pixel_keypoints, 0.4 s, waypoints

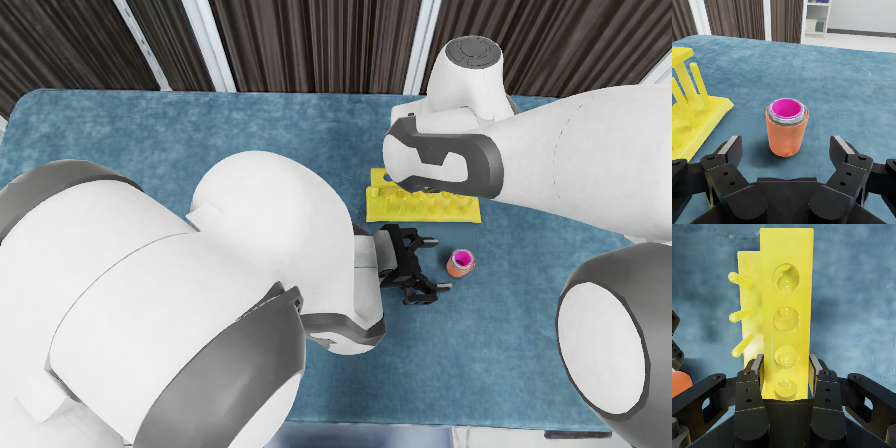R 178 -92 867, 2 39 92, 1 -92 39, 37. L 193 76 841, 88 1 47, 20 90 -40, 78. Camera 859, -1 -39 -92

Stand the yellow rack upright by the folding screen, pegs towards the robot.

R603378500592437508591423492 L567564526625599524609524524
